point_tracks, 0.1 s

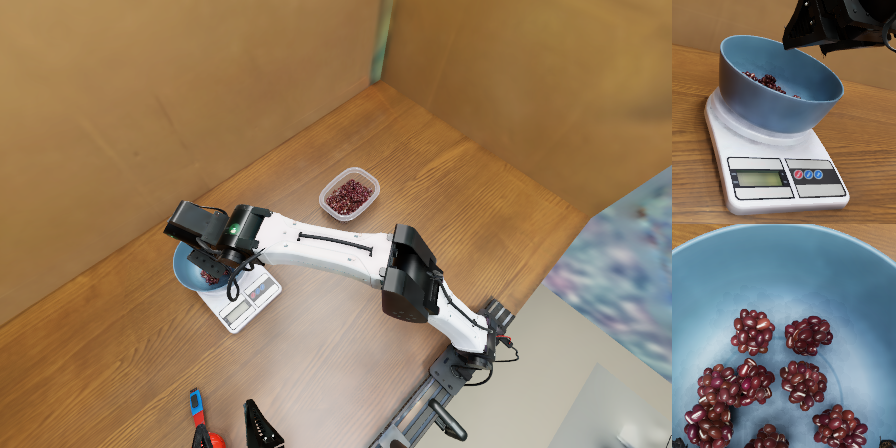R -263 57 661, -51 14 85, 48 -77 42, 51. L -174 313 493, -37 -78 51, 86 -49 -12, 89. Camera 766, 1 -47 -88
0: (223.7, 246.3, 0.559)
1: (201.1, 264.6, 0.646)
2: (222.5, 237.6, 0.676)
10: (242.7, 516.7, 0.432)
11: (254.4, 407.2, 0.486)
12: (198.1, 435.7, 0.500)

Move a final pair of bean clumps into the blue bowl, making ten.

0: (245.9, 230.9, 0.565)
1: (223.5, 252.4, 0.655)
2: (244.3, 226.9, 0.684)
10: (242.7, 516.7, 0.432)
11: (254.5, 407.2, 0.486)
12: (198.1, 435.7, 0.500)
